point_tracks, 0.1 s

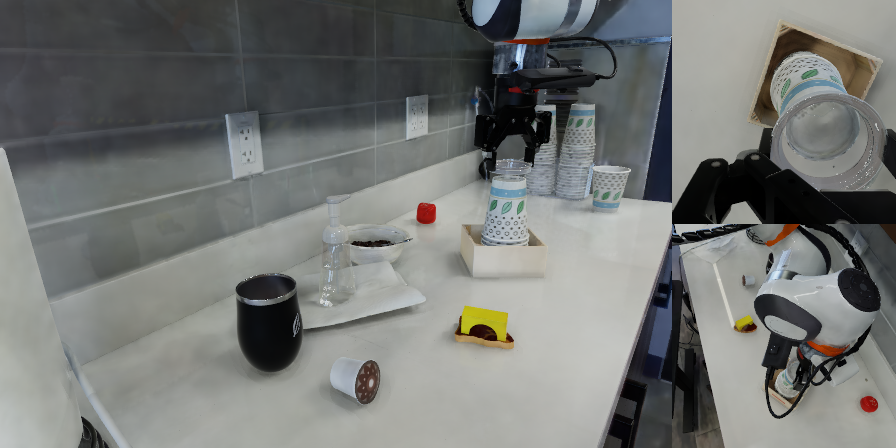R 330 -106 837, 5 95 31, -97 12 -22, 78. Camera 368, -4 -95 -31
0: (515.2, 102.3, 0.800)
1: (532.5, 165.5, 0.848)
2: (486.9, 170.2, 0.827)

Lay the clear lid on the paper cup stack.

0: (514.4, 102.4, 0.800)
1: (522.7, 166.8, 0.843)
2: (495.9, 169.4, 0.830)
